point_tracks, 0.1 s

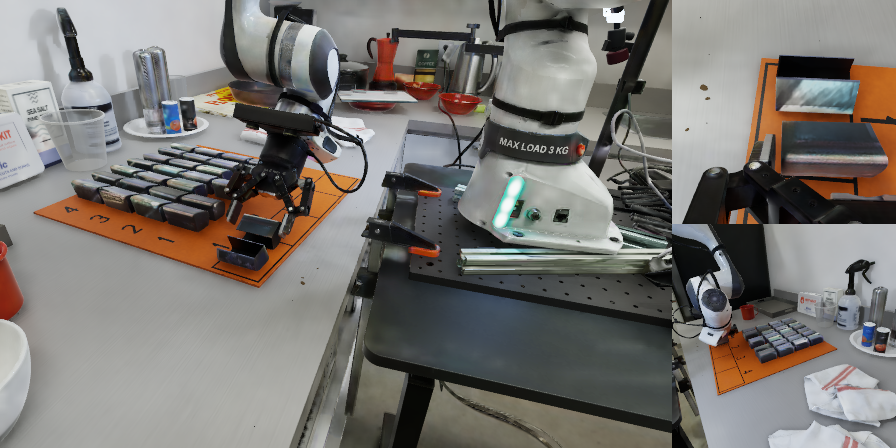R -130 11 619, -30 92 -26, -94 -24 26, 88. Camera 350, 5 -87 -50
0: (280.5, 165.0, 0.650)
1: (285.5, 238.9, 0.605)
2: (226.2, 222.8, 0.633)

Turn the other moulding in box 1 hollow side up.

0: (277.2, 157.6, 0.620)
1: (288.2, 238.1, 0.602)
2: (230.0, 222.1, 0.634)
